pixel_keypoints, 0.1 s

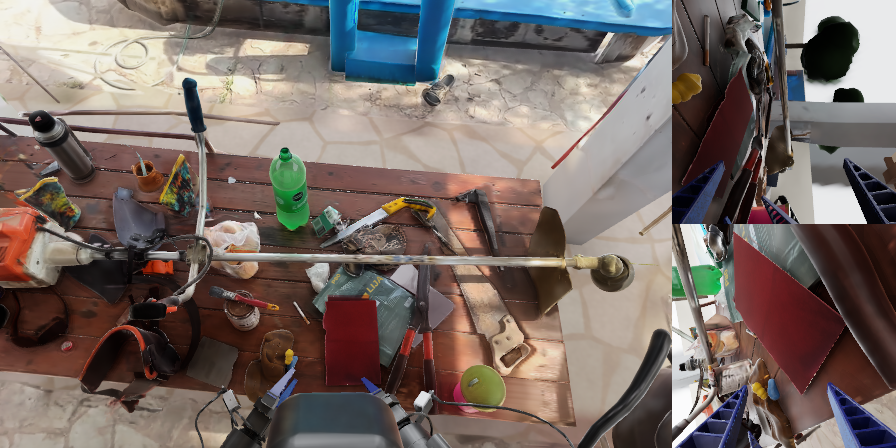R 79 412 1133, -42 -43 80, 22 81 55, 68. L -104 365 1080, 50 -73 46, 2 -52 -85, 102. Camera 1254, 1 -49 -87

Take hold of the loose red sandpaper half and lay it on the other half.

R561809472531727463539768480 L427797487454716485457736491
